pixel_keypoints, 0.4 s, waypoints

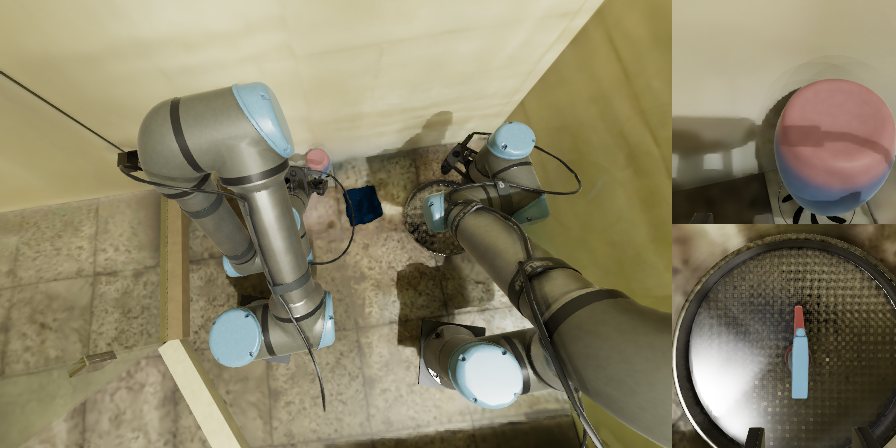R 356 -75 877, 7 25 97, 64 -76 15, 45. L -94 -153 979, 11 -52 85, 99 9 -8, 87. Camera 1059, -6 -25 -97

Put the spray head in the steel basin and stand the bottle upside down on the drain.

R640436498618471499629450498 L460452449488435458451429461
